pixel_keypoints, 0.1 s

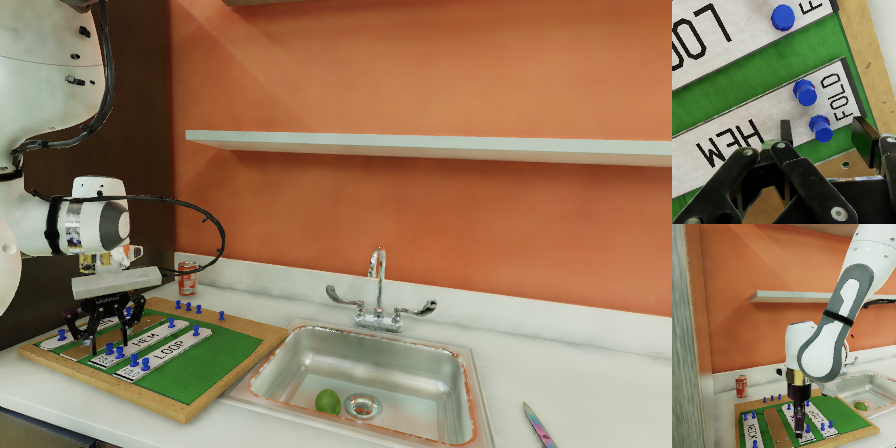R -470 252 680, -5 98 17, -70 9 -71, 45. Camera 532, 5 -99 -16

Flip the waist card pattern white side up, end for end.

R270596497294670501254688494
